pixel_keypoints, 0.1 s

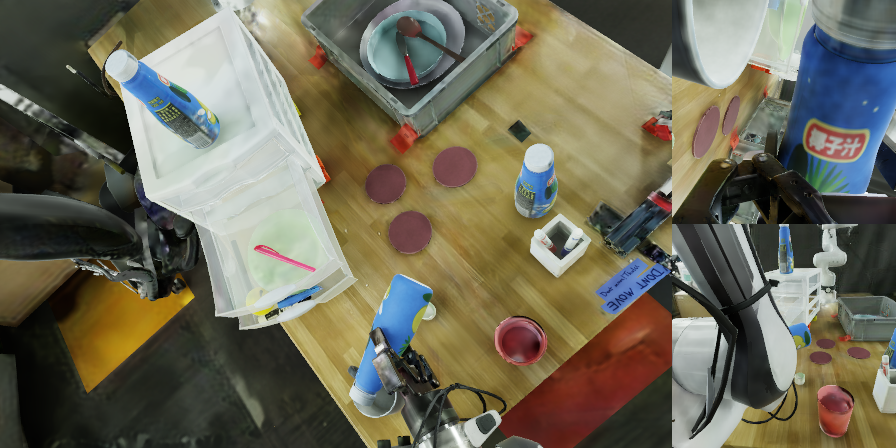R 86 186 818, -41 -74 54, -57 -26 -78, 67. Camera 979, -33 -28 -90

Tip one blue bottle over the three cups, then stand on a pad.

R592765505563665484550663522
